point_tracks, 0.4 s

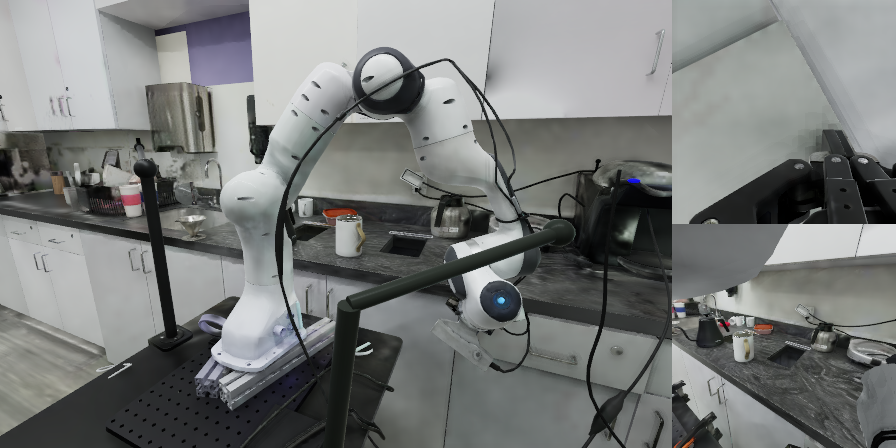R 354 258 851, 20 37 91, -75 -53 38, 1. Camera 389, 0 -97 -26
0: (473.7, 313.0, 0.742)
1: (468.2, 320.1, 0.847)
2: (461.3, 315.2, 0.855)

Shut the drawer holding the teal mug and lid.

0: (478.8, 312.8, 0.752)
1: (473.4, 316.7, 0.860)
2: (466.6, 312.1, 0.867)
